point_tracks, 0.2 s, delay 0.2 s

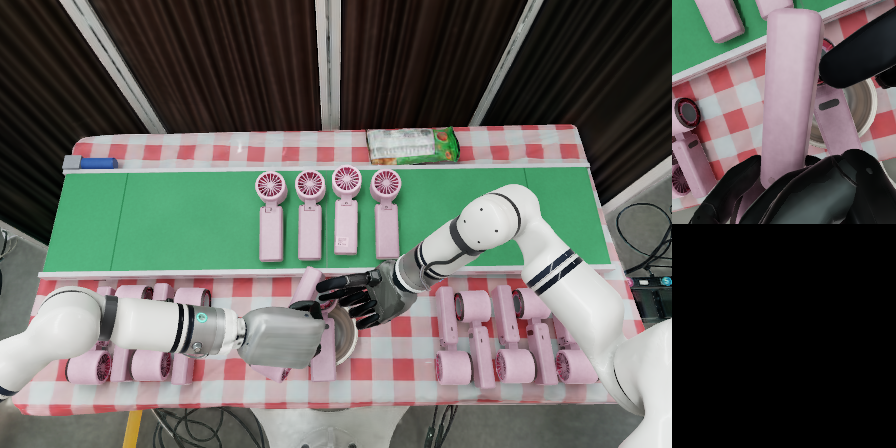R -20 110 695, -97 -22 11, 2 37 93, 65, tips -33 88 123, -47 140 135, -42 84 79, -49 82 58, -69 84 49. L -70 155 682, -11 18 98, 93 36 4, 29, tips 15 97 113, 36 122 138, 40 86 94, 46 86 65, 62 90 52. Camera 889, 0 -37 -93
0: (398.4, 312.0, 0.682)
1: (322.1, 287.4, 0.655)
2: (324.8, 299.3, 0.734)
3: (-0.033, 0.088, 0.123)
4: (-0.047, 0.140, 0.135)
5: (-0.042, 0.084, 0.079)
6: (-0.049, 0.082, 0.058)
7: (-0.069, 0.084, 0.049)
10: (291.4, 328.0, 0.564)
11: (305.8, 329.8, 0.682)
12: (275.9, 318.7, 0.681)
13: (0.015, 0.097, 0.113)
14: (0.036, 0.122, 0.138)
15: (0.040, 0.086, 0.094)
16: (0.046, 0.086, 0.065)
17: (0.062, 0.090, 0.052)

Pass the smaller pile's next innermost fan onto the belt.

0: (382.1, 308.0, 0.684)
1: (306.7, 286.0, 0.675)
2: (309.1, 292.6, 0.720)
3: (-0.031, 0.093, 0.118)
4: (-0.047, 0.132, 0.135)
10: (291.2, 327.6, 0.563)
11: (299.4, 327.1, 0.680)
12: (282.3, 320.8, 0.679)
14: (0.036, 0.121, 0.138)
